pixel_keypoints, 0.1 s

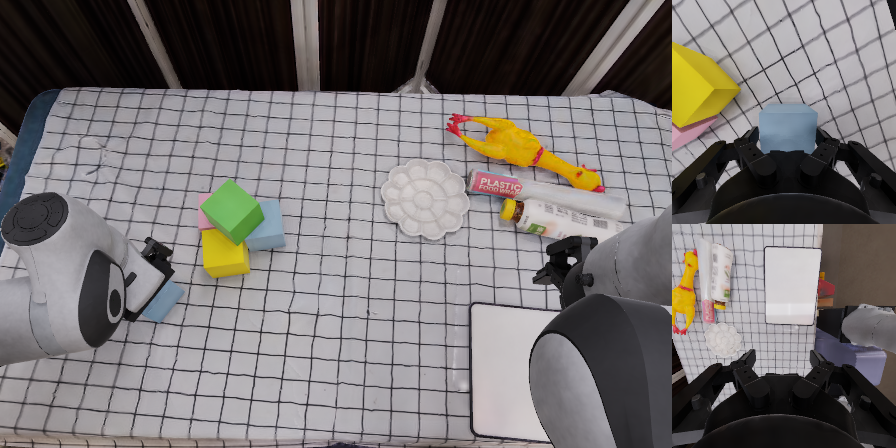R 242 110 518, -3 37 93, -7 93 -37, 85. L -329 114 790, -2 37 93, -54 78 -32, 85. Camera 831, 2 -37 -93

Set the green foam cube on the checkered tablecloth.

L275560456286629461328553463
